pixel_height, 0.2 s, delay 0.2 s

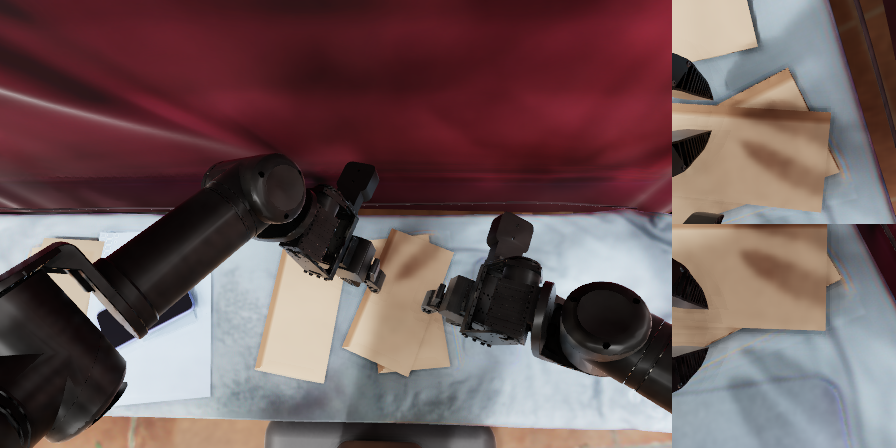R 141 756 110, -20 98 9, 90 22 -38, 31. L 19 755 159, 30 95 -13, 87 -33 -37, 26. Camera 797, -4 94 33, 100 4 0

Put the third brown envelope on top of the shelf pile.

R445313025499501499499 L367281031501501502499
